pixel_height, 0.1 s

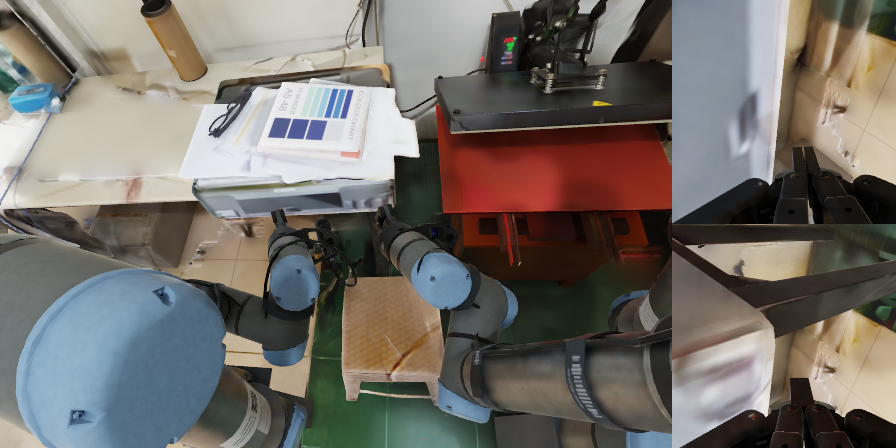R -12 723 393, -30 65 70, 10 75 -65, 1. L -235 723 401, -30 65 70, 11 75 -65, 2. Camera 936, -13 87 48, 99 15 0

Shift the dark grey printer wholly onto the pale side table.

R379226201501502503499 L284229202501502504499
